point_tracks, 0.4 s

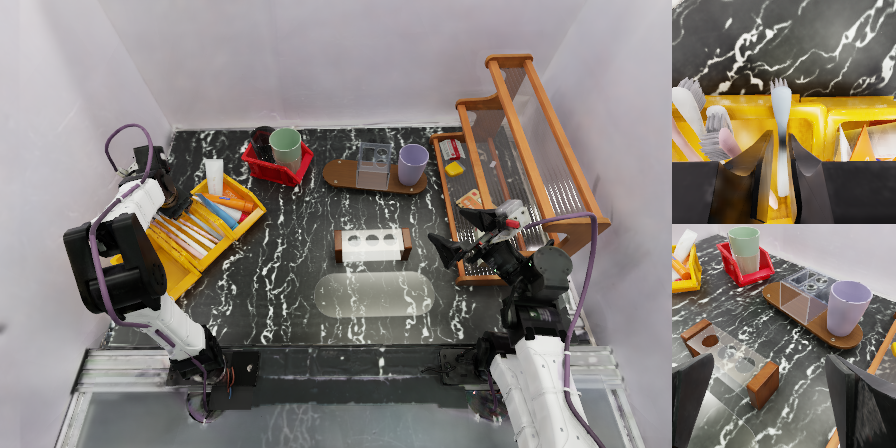R 235 -2 718, -61 -70 37, 79 -53 29, 90. L -411 -40 931, -33 6 94, 57 -78 25, 7. Camera 849, -2 -51 -86
0: (496.3, 266.8, 0.674)
1: (431.7, 237.8, 0.702)
2: (469.0, 209.2, 0.734)
10: (177.3, 203.7, 0.818)
11: (185.2, 205.1, 0.935)
12: (178.3, 212.9, 0.928)

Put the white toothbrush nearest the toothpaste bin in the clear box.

0: (496.3, 266.8, 0.673)
1: (431.6, 237.8, 0.702)
2: (469.1, 209.1, 0.734)
10: (161.3, 185.5, 0.774)
11: (170.8, 190.1, 0.890)
12: (165.3, 196.1, 0.885)
